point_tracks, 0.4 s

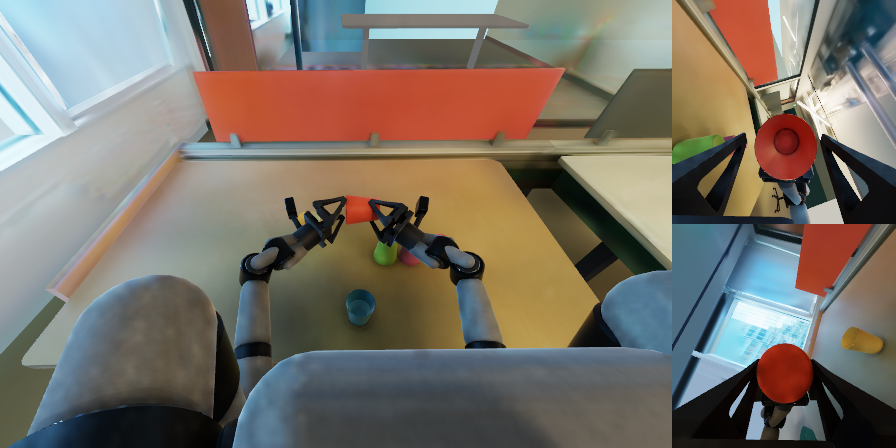R 90 -36 638, -75 -59 29, 1 44 90, 61. L 13 -35 640, 74 -60 31, 2 -44 -90, 88. Base. Camera 683, 0 -70 -72
0: (412.3, 238.9, 0.602)
1: (373.9, 201.5, 0.601)
2: (370.2, 217.2, 0.674)
10: (304.0, 239.8, 0.602)
11: (342.1, 198.9, 0.591)
12: (340.2, 220.0, 0.689)
base: (0.000, 0.000, 0.000)

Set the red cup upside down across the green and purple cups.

0: (425.3, 233.3, 0.600)
1: (380.6, 203.7, 0.613)
2: (381.9, 216.6, 0.680)
10: (288.7, 235.3, 0.605)
11: (332.4, 201.2, 0.610)
12: (323.8, 221.2, 0.706)
